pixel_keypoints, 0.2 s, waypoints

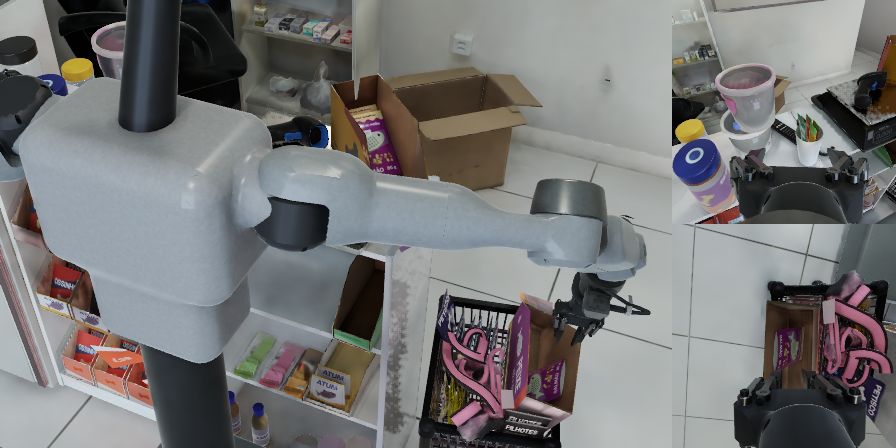R 448 228 1648, -4 60 80, -98 -19 9, 29. L -526 -239 1614, 61 8 79, 66 50 -56, 89. Camera 1094, 0 -77 -64

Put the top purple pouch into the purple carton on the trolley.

done
